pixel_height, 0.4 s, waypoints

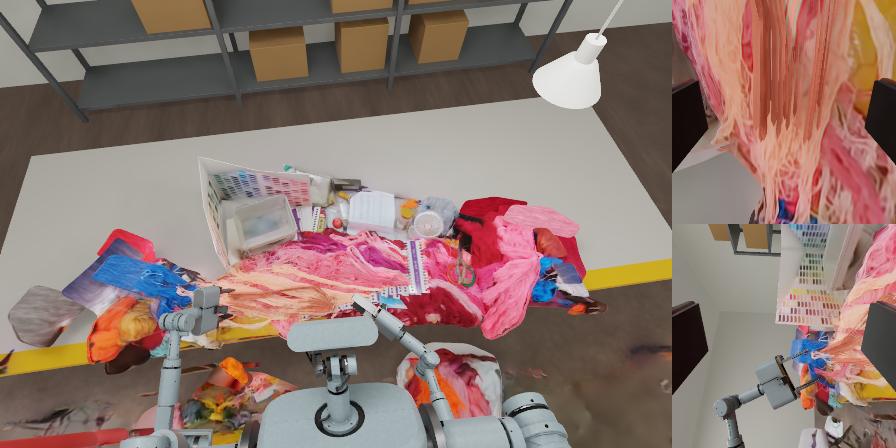R 52 1282 390, -79 -2 62, 1 100 5, 88. L -423 1373 416, 33 84 44, -11 50 -86, 88. Camera 1564, -1 88 48, 100 2 0

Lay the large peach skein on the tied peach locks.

R356302282500500500500 L224304229501500500499
